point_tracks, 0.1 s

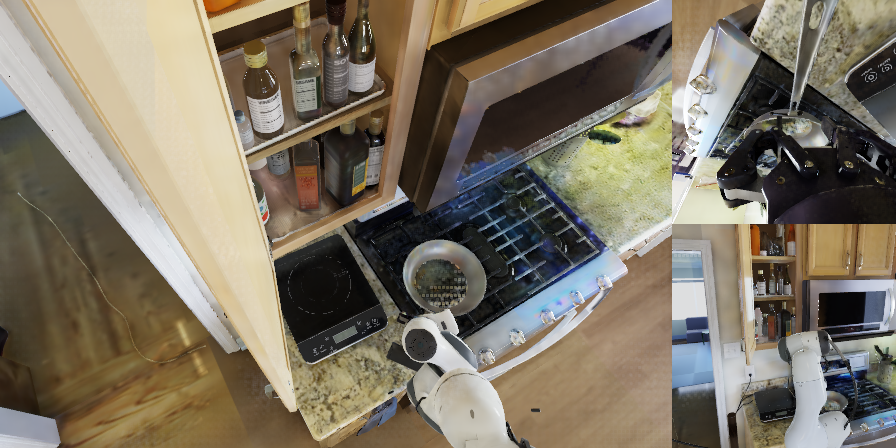R 253 287 1308, 20 7 98, -91 -36 21, 62. Camera 1419, 1 -50 -87
0: (422.4, 329.0, 1.190)
1: (436.5, 328.4, 1.299)
2: (409.7, 316.8, 1.316)

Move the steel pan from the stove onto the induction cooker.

0: (422.7, 329.4, 1.199)
1: (436.7, 328.9, 1.307)
2: (410.0, 317.3, 1.325)
